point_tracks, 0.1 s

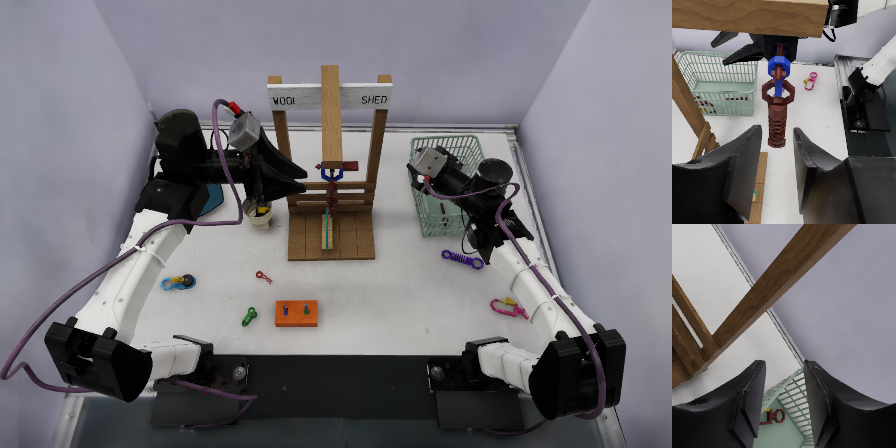R 170 -135 838, -67 -59 45, 54 -81 -25, 30. L -63 -78 694, 100 -4 6, 6 82 -56, 25. Camera 956, 1 -51 -86
0: (463.4, 191.0, 0.784)
1: (409.9, 169.8, 0.845)
2: (423.9, 149.5, 0.832)
10: (229.9, 181.2, 0.688)
11: (299.8, 189.2, 0.682)
12: (299.5, 169.5, 0.707)

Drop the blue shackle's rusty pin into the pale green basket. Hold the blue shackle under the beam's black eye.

0: (457.1, 184.7, 0.741)
1: (394.8, 173.3, 0.791)
2: (402.8, 149.2, 0.767)
10: (229.7, 177.2, 0.686)
11: (299.3, 186.4, 0.678)
12: (299.7, 165.4, 0.702)
